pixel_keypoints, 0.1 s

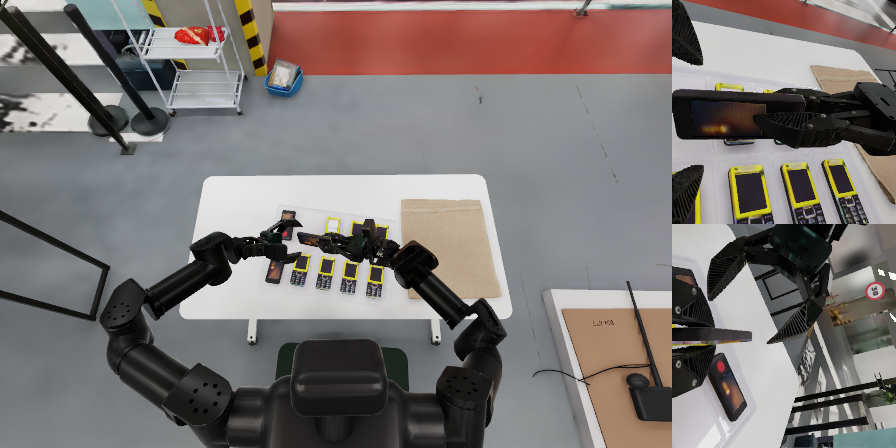R -55 59 1182, -92 -15 37, 37 -69 62, 13. L -112 52 1195, 68 -7 73, -7 99 16, 88. Camera 1243, -2 -42 -91

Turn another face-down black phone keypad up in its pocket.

R516536500483531507485522493 L440528501467548502469498501
